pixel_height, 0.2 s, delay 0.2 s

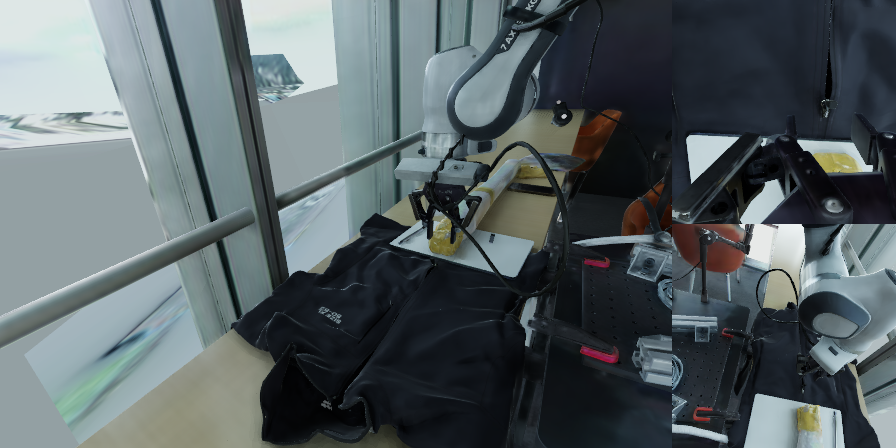R 195 332 610, 0 100 -2, -83 1 55, 45. Camera 443, -3 42 90, 100 8 0

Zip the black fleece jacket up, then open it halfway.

R433244087502504499501
